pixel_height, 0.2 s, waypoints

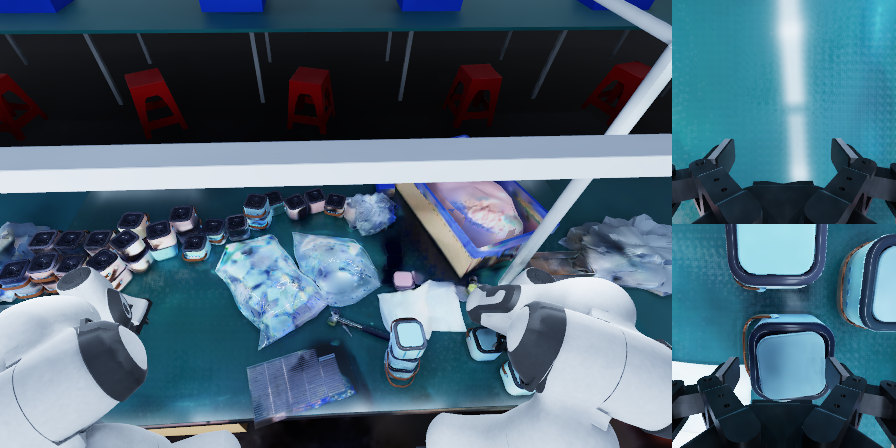R 499 1018 431, 0 100 0, 5 0 -100, 76. L -570 974 395, 1 100 0, -3 0 -100, 85. Camera 1114, 1 76 65, 100 -1 0

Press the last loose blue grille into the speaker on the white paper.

R492335105500500500499 L139337140500500500501
